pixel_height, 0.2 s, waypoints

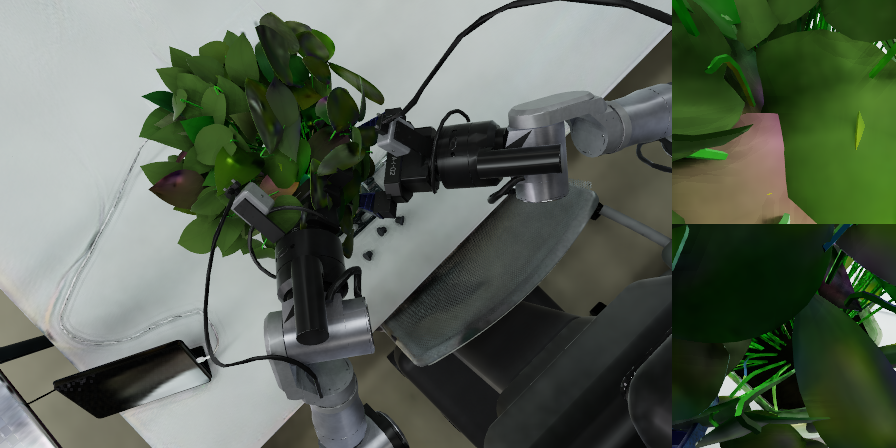R 15 786 131, -90 44 1, 13 24 96, 103. L -52 758 128, -14 56 82, 64 -58 51, 103. Camera 1002, 0 100 5, 100 0 0

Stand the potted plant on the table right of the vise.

R359159228499503504500 L328146251503509499500
